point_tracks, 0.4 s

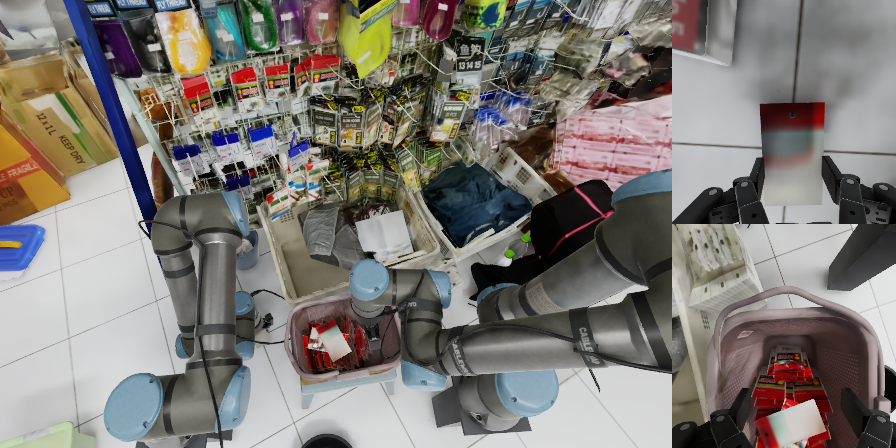R 90 265 937, 11 53 84, 14 83 -54, 88. L -288 409 1328, 0 54 84, 84 -45 29, 59. Camera 1380, 0 -55 -84
0: (368.5, 309.3, 0.837)
1: (366.3, 305.1, 0.967)
2: (374.3, 345.1, 0.908)
10: (252.4, 323.7, 1.228)
11: (268.3, 327.9, 1.340)
12: (249.1, 339.4, 1.317)

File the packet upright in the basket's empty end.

0: (385.4, 286.9, 0.816)
1: (368.0, 293.8, 0.938)
2: (373.1, 332.4, 0.866)
10: (246.7, 314.6, 1.167)
11: (263.6, 319.9, 1.277)
12: (247.3, 329.0, 1.263)
